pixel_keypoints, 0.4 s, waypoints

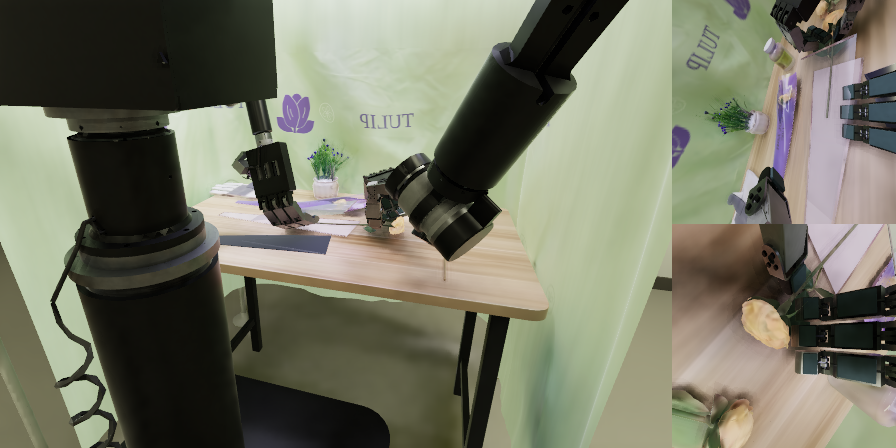R 118 2 1019, 11 93 35, -29 36 -89, 9, tips -111 -72 125, -88 -85 117, -63 -101 117, -43 -121 111. L -150 -96 1036, 28 -10 96, 74 66 -15, 114, tips -111 41 144, -161 174 130, -134 194 129, -109 215 122. Camera 408, 0 -92 -38

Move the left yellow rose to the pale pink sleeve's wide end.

R538440502542500498540504506t500500500i500500500m500500500r500501500 L428450500t500500500i500500500m500500500r500500500
